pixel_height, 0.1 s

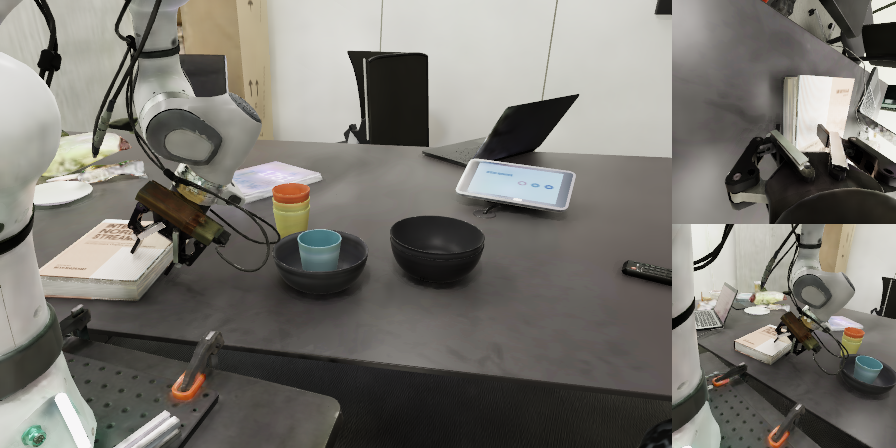R -341 423 817, -57 82 4, -81 -57 8, 68. Camera 459, 0 40 92, 100 0 0

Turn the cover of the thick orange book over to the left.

R142256040502500500499
